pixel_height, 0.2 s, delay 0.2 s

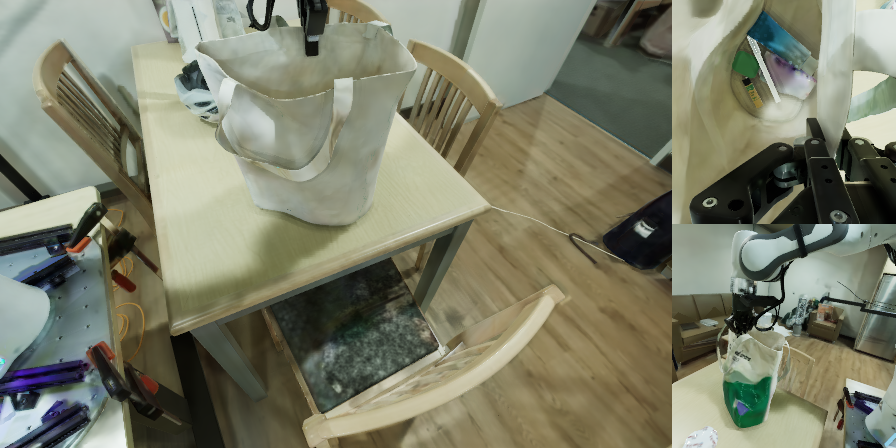R -42 242 587, -3 100 5, -24 -5 97, 12. Camera 590, 0 78 63, 100 0 0

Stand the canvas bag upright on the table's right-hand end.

R313051334500497497488
